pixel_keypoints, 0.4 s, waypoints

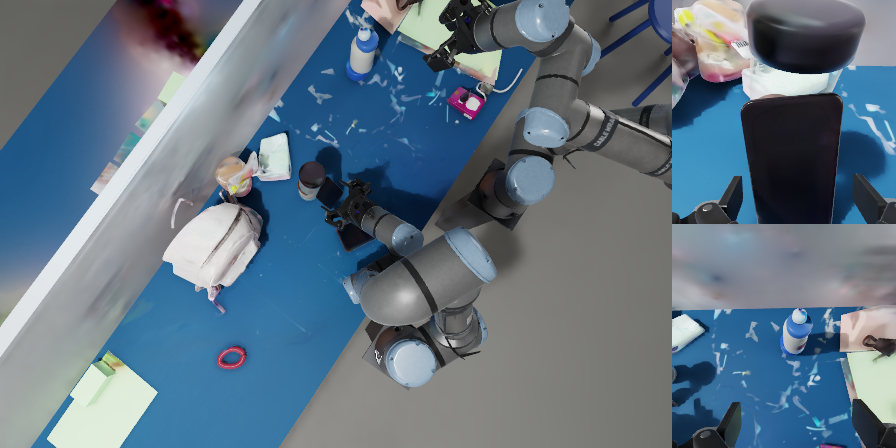R 222 -399 1081, -41 -18 89, 57 -82 9, 88. L -12 -85 1396, -63 -42 65, 59 -81 4, 87. Camera 1452, 0 -11 -99

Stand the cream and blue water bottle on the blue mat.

L529482455513431458489482458
